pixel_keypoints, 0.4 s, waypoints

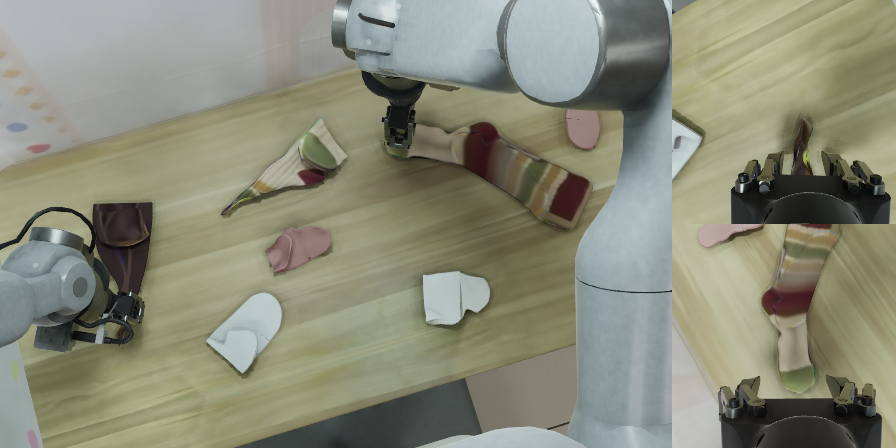R 105 -148 1163, 16 17 97, -23 97 -13, 77. L -302 131 1195, 7 27 96, -99 -11 10, 45. Camera 1210, 0 -21 -98

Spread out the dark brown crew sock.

R569299498584290498569393498 L260614500270632500310640501
